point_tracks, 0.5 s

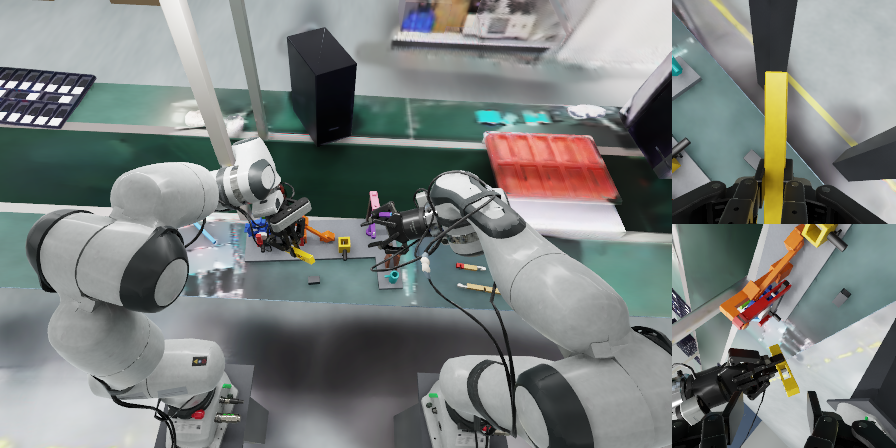R 86 29 991, -82 21 53, 33 93 15, 57. L -120 80 1084, 29 82 50, -71 53 -45, 17. Camera 1185, 2 -53 -85
0: (409.3, 225.4, 0.927)
1: (363.4, 221.4, 0.985)
2: (372.5, 247.8, 0.997)
10: (280.1, 217.7, 1.024)
11: (290.4, 254.9, 1.076)
12: (299.9, 247.8, 1.092)

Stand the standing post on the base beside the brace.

0: (408.1, 227.1, 0.929)
1: (362.7, 222.6, 0.990)
2: (371.2, 249.4, 0.998)
10: (329.8, 198.9, 1.071)
11: (339.5, 238.9, 1.079)
12: (345.8, 236.7, 1.083)
